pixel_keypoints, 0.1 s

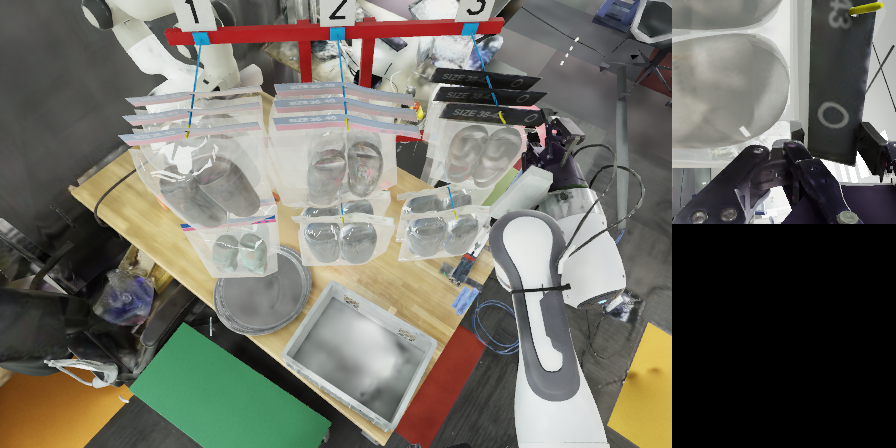R 379 -189 798, -6 -88 46, 19 -47 -86, 44. Camera 1439, 1 -50 -86

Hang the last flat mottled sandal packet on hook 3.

R720429500696357481706342519
